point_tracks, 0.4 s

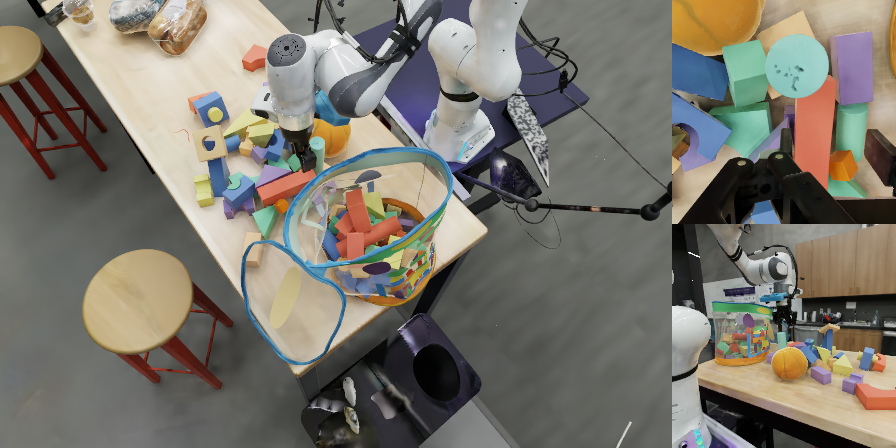R -82 -153 1119, 1 43 90, 44 81 -39, 53. Camera 1073, 0 -46 -89
0: (297.0, 128.2, 1.011)
1: (295.1, 148.1, 1.133)
2: (307.7, 171.2, 1.104)

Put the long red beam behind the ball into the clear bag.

0: (298.2, 126.7, 1.015)
1: (295.5, 147.9, 1.136)
2: (308.4, 170.3, 1.107)
